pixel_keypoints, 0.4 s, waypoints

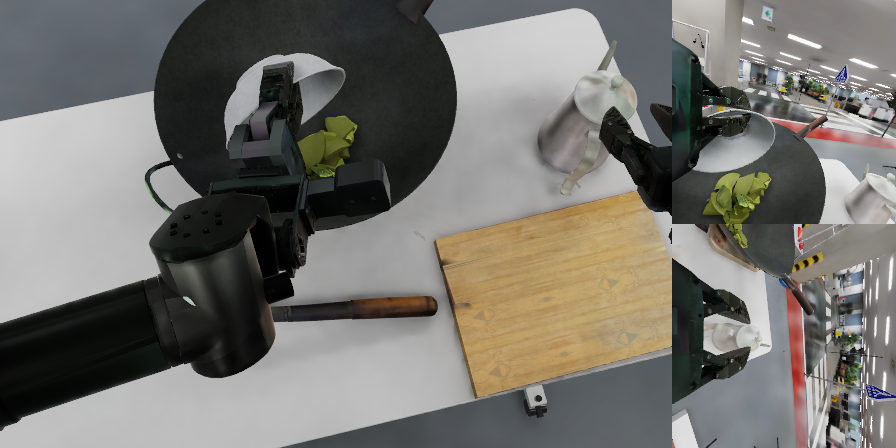R 371 -140 867, -6 -65 76, 100 -6 2, 47. L -56 -175 801, 9 -79 60, 24 60 76, 7. Camera 998, 0 -34 -94

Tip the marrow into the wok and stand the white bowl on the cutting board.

R836416500767335500824330500 L442398500458287489453268495
